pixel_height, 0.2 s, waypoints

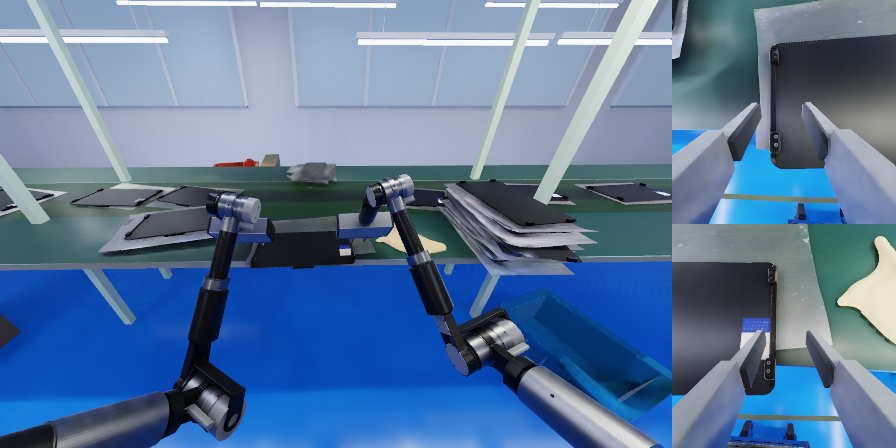R 73 444 620, -3 81 58, 100 -1 7, 35. L -259 438 595, -6 79 61, 100 5 4, 35. Base. Camera 510, 0 53 85, 100 0 0

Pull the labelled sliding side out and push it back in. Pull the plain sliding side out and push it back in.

R355240062499500500499 L254243068496496494499 B500500500
